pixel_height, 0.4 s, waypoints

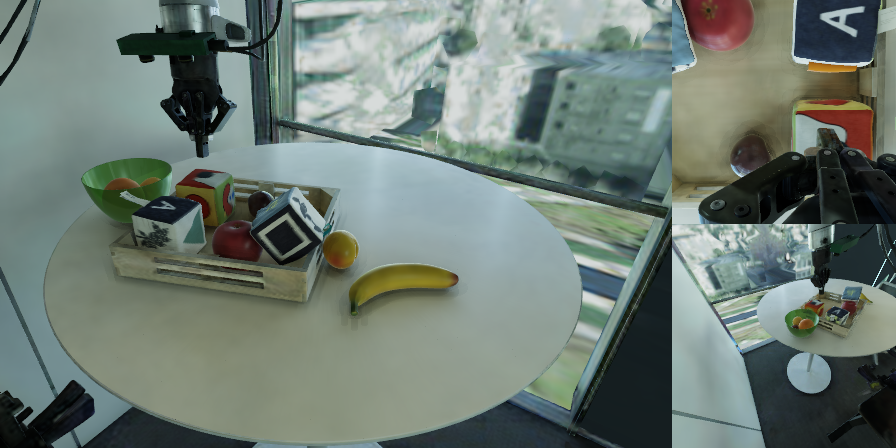R -220 251 684, 2 98 -18, -97 6 23, 0. Camera 398, 2 50 87, 100 -3 0

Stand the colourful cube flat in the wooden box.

R202159124513497502543
